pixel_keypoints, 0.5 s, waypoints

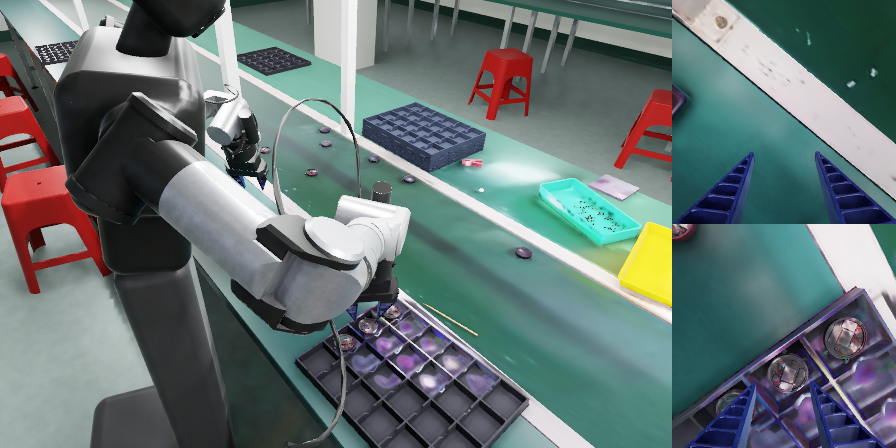R 65 195 981, -2 66 75, 100 -6 7, 48. L -251 -115 1397, 8 50 86, 98 13 -17, 57. Camera 788, 0 -80 -60

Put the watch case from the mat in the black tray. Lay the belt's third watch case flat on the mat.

R516551525497601522532598523 L430391528451430525425424527
